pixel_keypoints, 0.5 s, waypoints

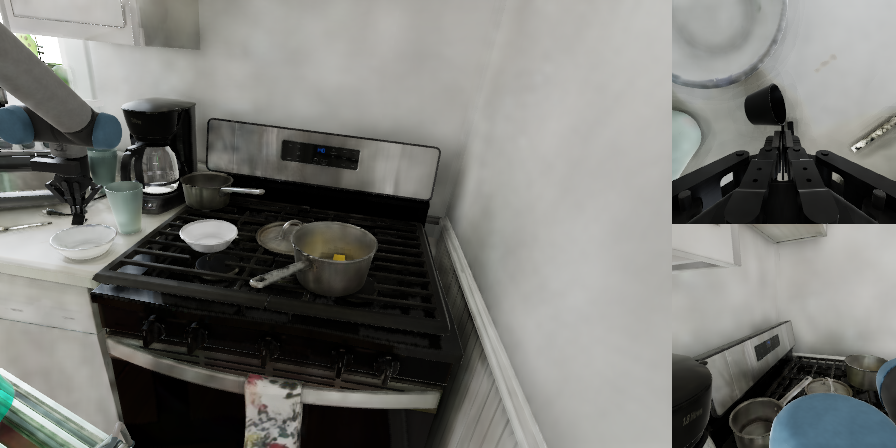R -688 -36 961, -16 90 41, -98 -8 -20, 3. Camera 498, 11 -90 -42

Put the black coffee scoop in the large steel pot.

R238409497248474496242474498
